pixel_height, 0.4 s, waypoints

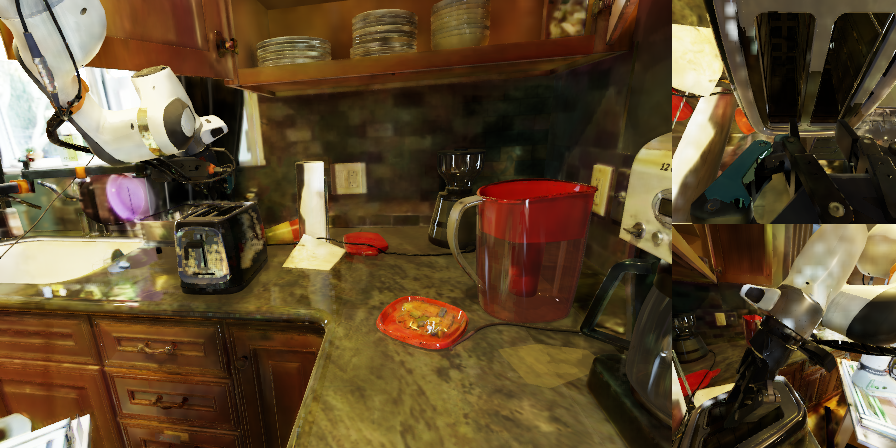R -318 152 894, 10 82 56, -98 0 17, 41. Camera 372, -1 27 96, 100 5 0

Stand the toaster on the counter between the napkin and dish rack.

R210190244490500501499
